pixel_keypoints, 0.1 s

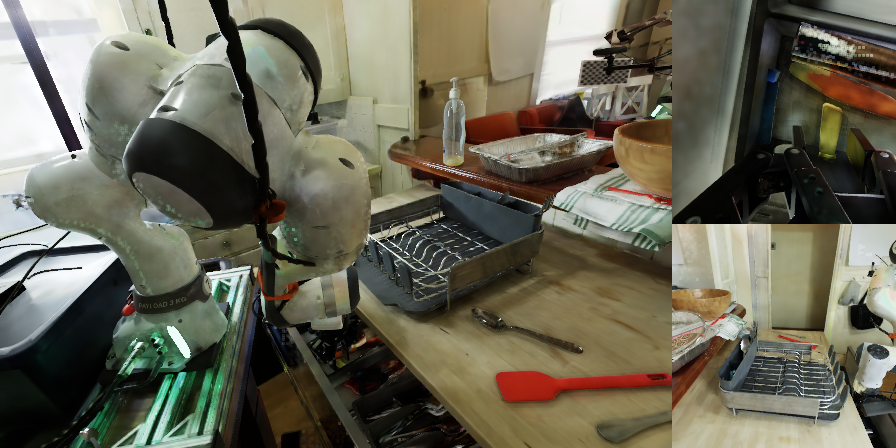R 8 335 811, 11 90 41, 77 -34 54, 34. Camera 503, -12 -89 -43

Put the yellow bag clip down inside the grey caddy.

R500653514496718514514696517
